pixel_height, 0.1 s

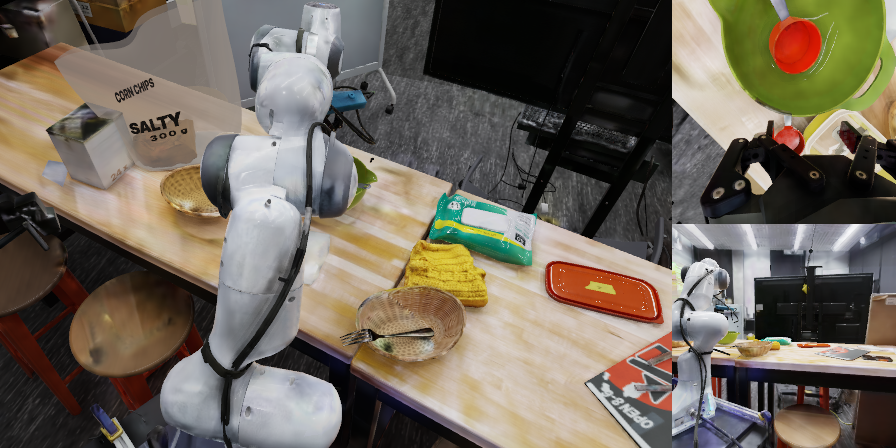R -42 719 965, -6 100 -5, -89 -8 -45, 82. Camera 828, 1 72 69, 100 -2 0

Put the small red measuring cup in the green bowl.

R314143106503503501499
